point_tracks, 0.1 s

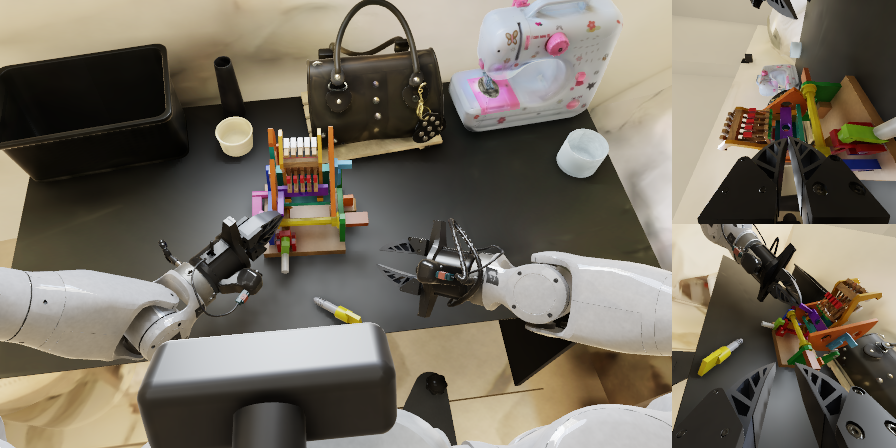R 85 57 839, -80 -14 58, 16 -99 -2, 24. L -102 -12 862, 67 -60 45, 0 60 80, 10. Camera 856, 0 -51 -86
0: (455.6, 273.3, 0.769)
1: (385.2, 272.0, 0.839)
2: (389.6, 245.5, 0.838)
10: (221.9, 261.6, 0.808)
11: (276.9, 222.1, 0.873)
12: (275.3, 211.5, 0.850)

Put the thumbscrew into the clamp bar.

0: (448.1, 316.0, 0.767)
1: (376.4, 308.5, 0.833)
2: (386.0, 283.1, 0.843)
10: (222.6, 260.6, 0.810)
11: (277.2, 219.7, 0.871)
12: (276.1, 212.4, 0.855)
